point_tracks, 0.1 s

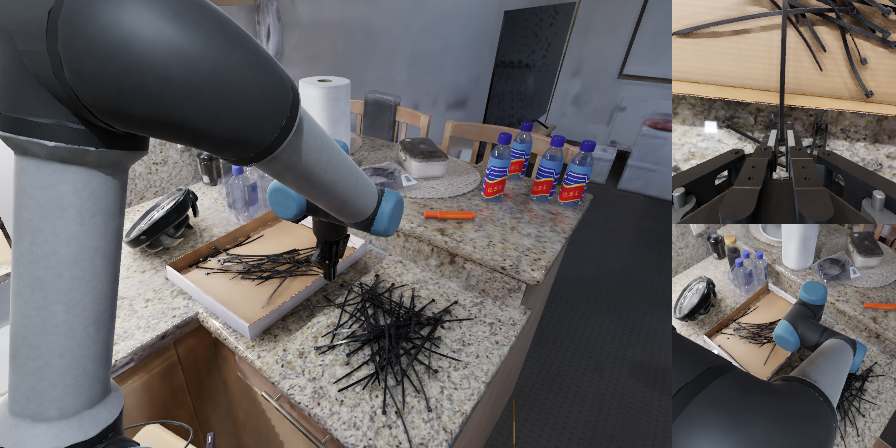R -13 109 881, 0 86 51, 56 -42 71, 7. Camera 619, 0 -86 -51
0: (330.1, 226.8, 0.820)
1: (326.9, 275.1, 0.872)
2: (333.6, 269.1, 0.891)

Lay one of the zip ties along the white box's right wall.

0: (330.3, 219.7, 0.811)
1: (328.0, 268.1, 0.866)
2: (333.1, 263.6, 0.880)
